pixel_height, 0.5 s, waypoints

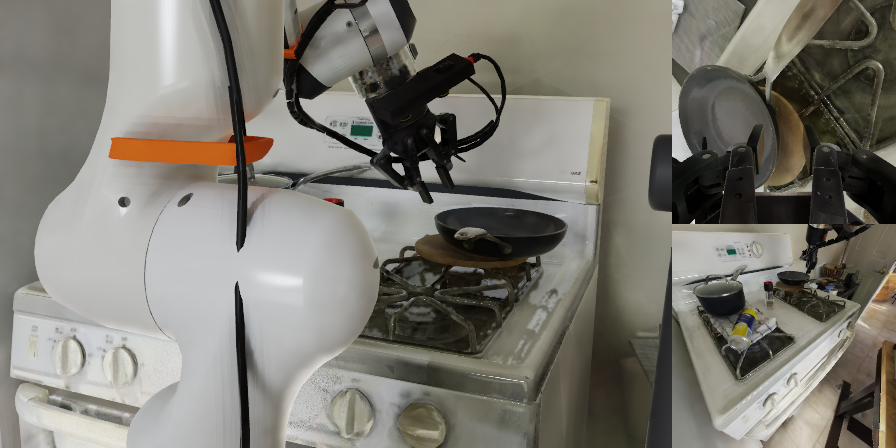R 143 192 1099, 44 88 18, -81 47 -35, 35. Camera 358, 0 22 98, 100 0 0

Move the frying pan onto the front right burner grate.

R440208128495488511501
